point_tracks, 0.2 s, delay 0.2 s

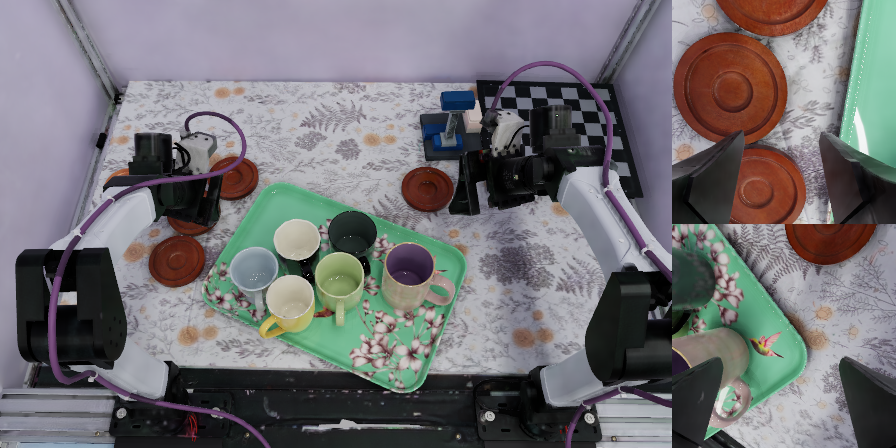R 241 -40 937, -48 1 88, 86 -18 47, 89. L -260 -29 1028, 22 -7 97, 94 29 -19, 55. Camera 948, -2 -51 -86
0: (527.3, 197.6, 0.832)
1: (449.5, 206.1, 0.912)
2: (495.4, 196.1, 0.963)
10: (168.1, 212.2, 0.911)
11: (218.4, 214.4, 1.021)
12: (183.8, 203.4, 1.035)

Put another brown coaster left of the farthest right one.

0: (527.3, 197.6, 0.832)
1: (449.4, 206.1, 0.911)
2: (495.3, 196.1, 0.963)
10: (129.1, 232.3, 0.896)
11: (184.9, 235.1, 1.005)
12: (150.4, 222.9, 1.020)
